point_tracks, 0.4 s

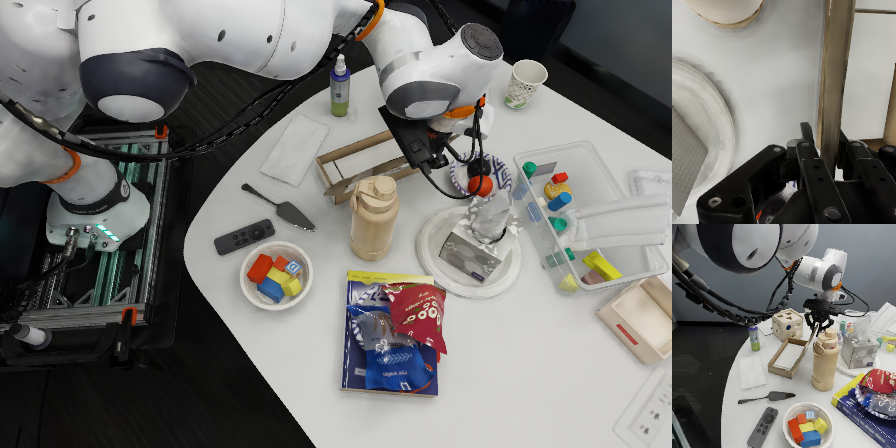R 174 -141 937, -11 36 93, -42 -86 28, 19. Camera 918, 0 -47 -88
0: (433.8, 128.2, 0.826)
1: (420.2, 166.7, 0.931)
2: (411.7, 152.1, 0.942)

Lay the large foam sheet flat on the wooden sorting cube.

0: (432.9, 126.8, 0.824)
1: (421.6, 168.5, 0.927)
2: (410.6, 149.9, 0.942)
